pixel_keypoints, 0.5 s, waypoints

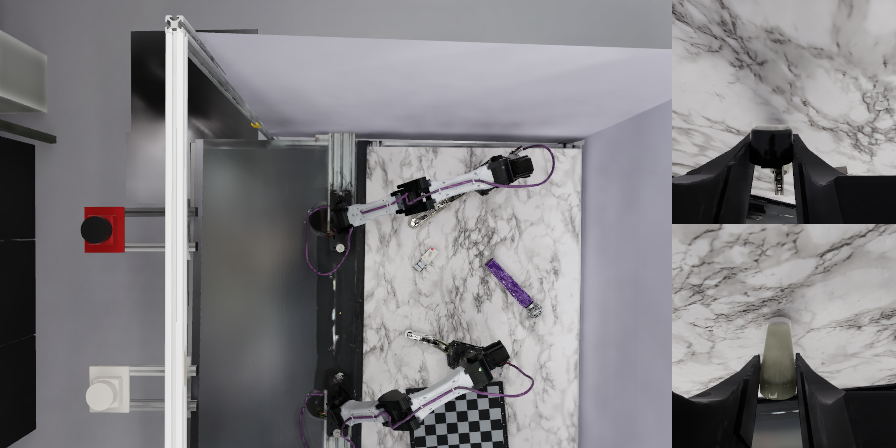R 365 395 1877, 6 2 100, -22 98 -1, 28. L 441 -128 1893, 7 -3 100, 57 82 -1, 28. Camera 1995, -3 0 -100

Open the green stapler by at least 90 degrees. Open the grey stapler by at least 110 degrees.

R621699501618668501613708500 L644438497642446497636432497
